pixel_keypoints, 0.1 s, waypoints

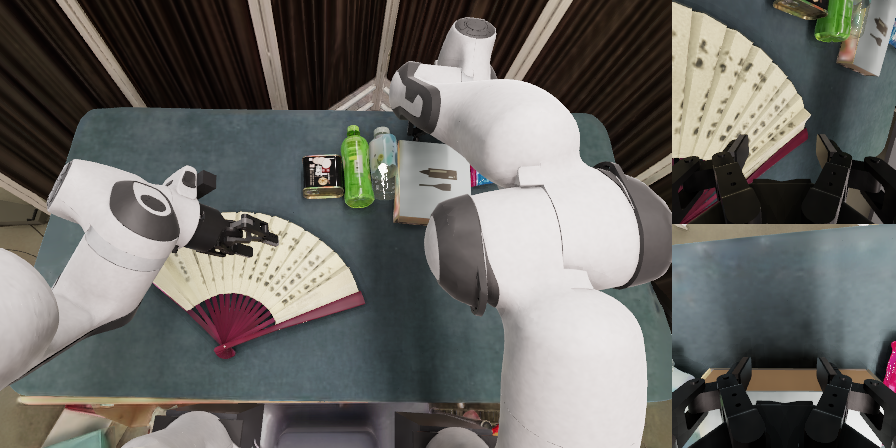R 235 -203 960, -1 41 91, 99 10 -3, 62. L -144 41 726, 62 28 74, 78 -33 -53, 63. Camera 846, 1 -37 -93

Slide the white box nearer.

R607352478577399479611402480 L390500510461515496428537510
